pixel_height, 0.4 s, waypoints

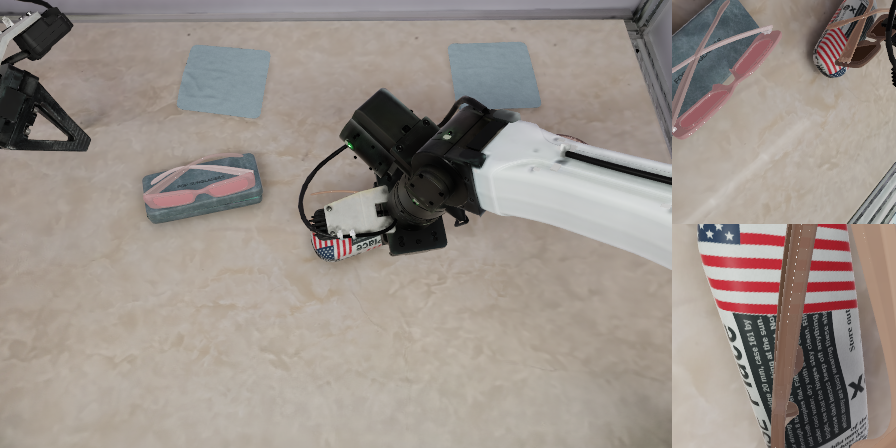R 81 625 317, -9 96 25, -17 -26 95, 21. L -261 465 329, 64 76 6, 71 -57 -41, 5. Camera 701, 1 89 45, 100 -1 0

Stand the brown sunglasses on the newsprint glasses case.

R412208146500500500501 L073140236500500500499
